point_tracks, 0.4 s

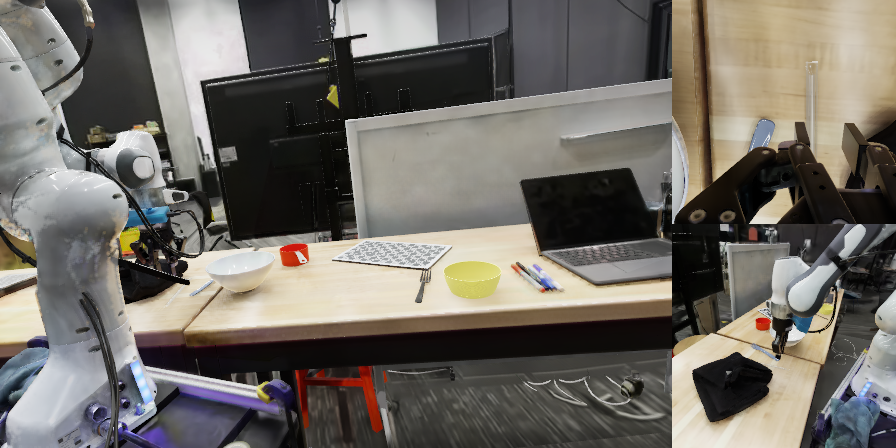R -432 123 987, 12 97 23, -99 11 5, 32. Camera 367, -12 -97 -23
0: (155.1, 226.8, 0.960)
1: (175.5, 271.4, 0.986)
2: (155.6, 273.5, 0.988)

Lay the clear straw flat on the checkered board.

0: (157.5, 234.3, 0.964)
1: (177.9, 278.4, 0.991)
2: (157.9, 280.7, 0.992)
